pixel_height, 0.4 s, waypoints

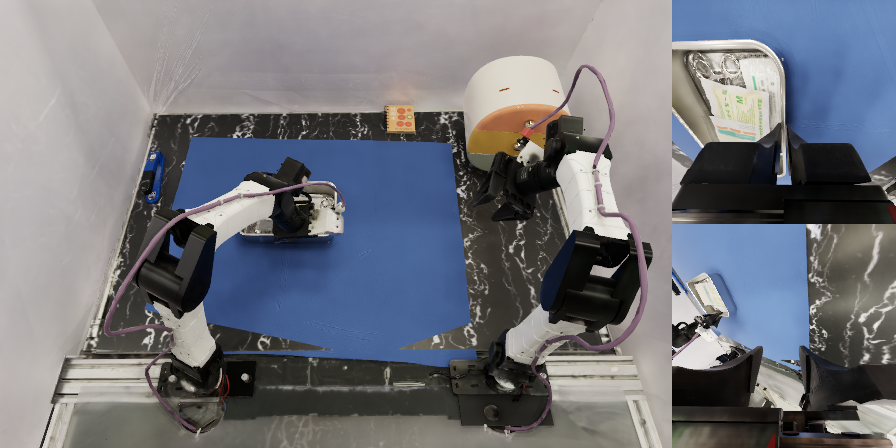R 308 782 494, -43 85 31, 84 50 -21, 60. L -122 905 494, 26 96 12, -3 13 -99, 5. Camera 944, -2 86 50, 100 2 0

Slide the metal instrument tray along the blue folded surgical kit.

L285241036498510500495
